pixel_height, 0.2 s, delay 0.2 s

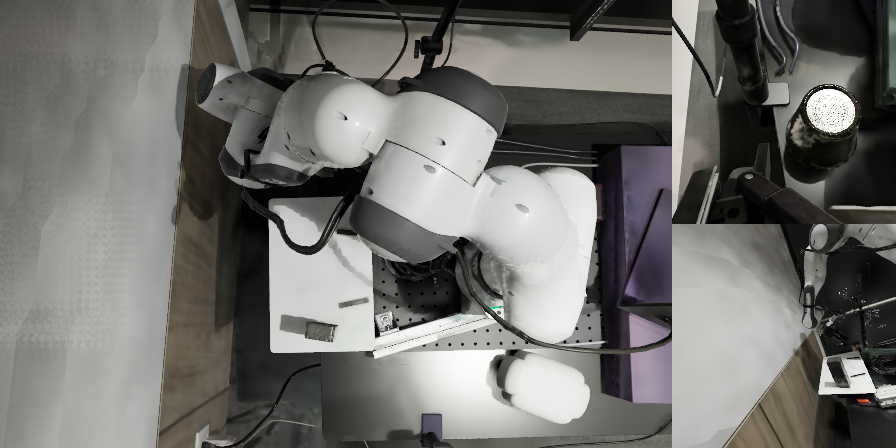R 28 1237 324, 69 72 -10, -15 0 -99, 89. Camera 1312, 0 99 13, 100 0 0

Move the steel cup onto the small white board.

R365153043
